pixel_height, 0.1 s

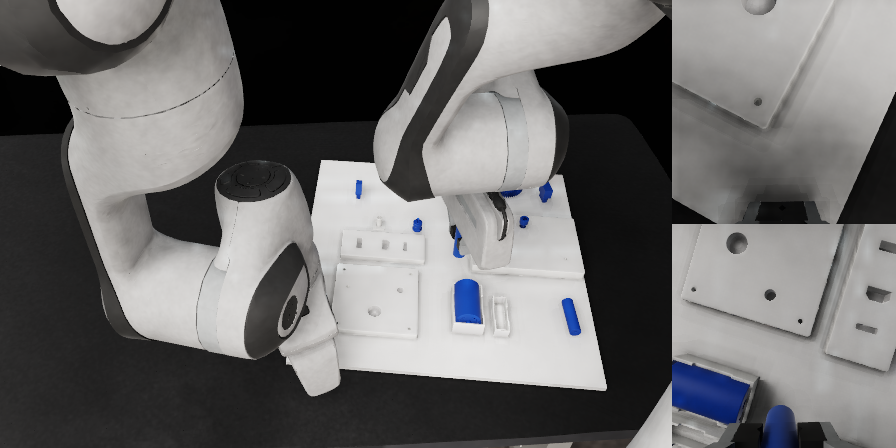R 159 624 592, 1 100 -6, -21 6 98, 15. L -44 692 479, 11 99 5, 37 1 -93, 0. Camera 710, 0 71 70, 100 0 0

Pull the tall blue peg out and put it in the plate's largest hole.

R440251092496492498485 L299339027499500500500
